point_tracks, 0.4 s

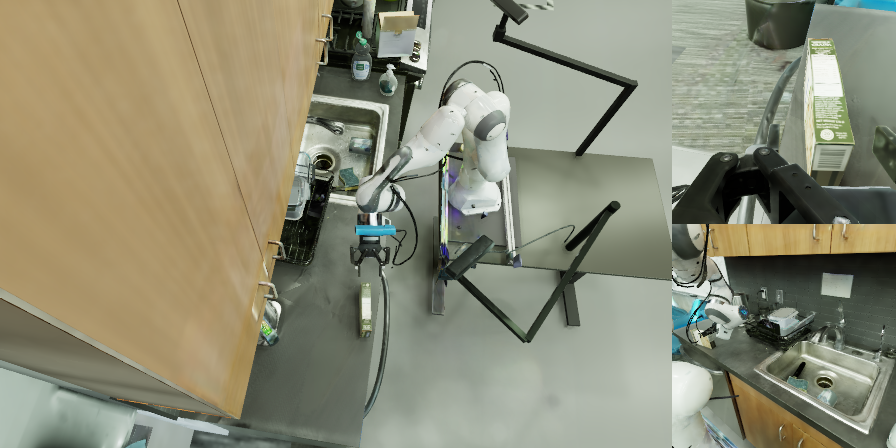R 119 180 1713, 1 100 1, -100 1 -3, 70. Camera 1856, 1 -45 -89
0: (369.8, 241.0, 1.711)
1: (382.8, 275.0, 1.714)
2: (357.2, 275.2, 1.711)

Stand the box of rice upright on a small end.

0: (367.4, 243.1, 1.720)
1: (380.0, 276.9, 1.725)
2: (354.6, 276.9, 1.725)
